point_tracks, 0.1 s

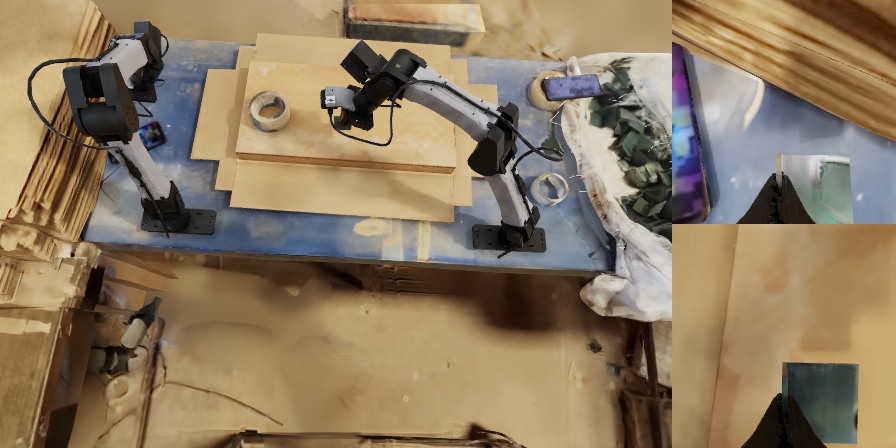R 19 -260 970, -47 25 84, -4 -96 27, 2. L -579 -366 1071, -64 18 74, -23 -97 4, 2. Camera 996, 1 -29 -96
0: (368.8, 98.8, 0.869)
1: (343.5, 127.4, 0.967)
2: (343.2, 120.0, 0.973)
10: (144.3, 75.9, 0.982)
11: (132.4, 92.3, 1.072)
12: (134.0, 99.5, 1.071)

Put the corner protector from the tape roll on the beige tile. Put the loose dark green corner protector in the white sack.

0: (369.8, 98.9, 0.867)
1: (344.3, 127.0, 0.966)
2: (344.0, 120.1, 0.971)
10: (144.4, 75.9, 0.982)
11: (132.7, 92.6, 1.072)
12: (134.2, 99.3, 1.071)
